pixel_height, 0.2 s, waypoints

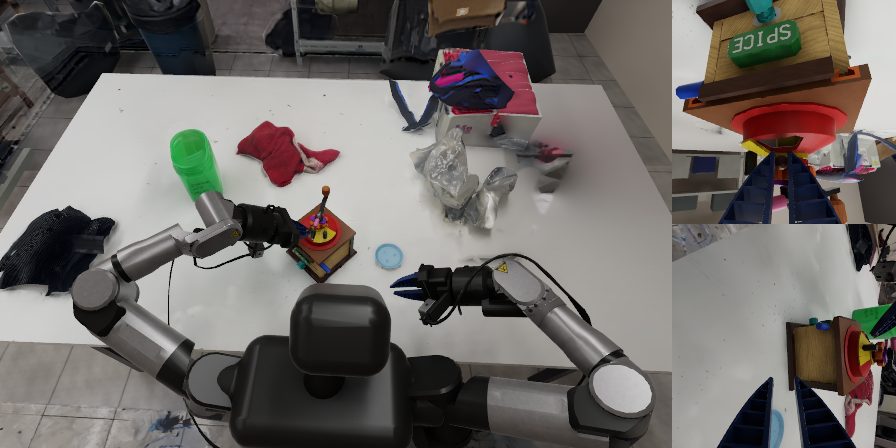R 154 894 394, -78 59 21, -44 -76 48, 18. L -84 872 556, 62 71 34, -49 0 87, 10. Camera 1051, 0 83 55, 100 0 0

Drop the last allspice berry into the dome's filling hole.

R397288157500500500499 L307231174500500500490
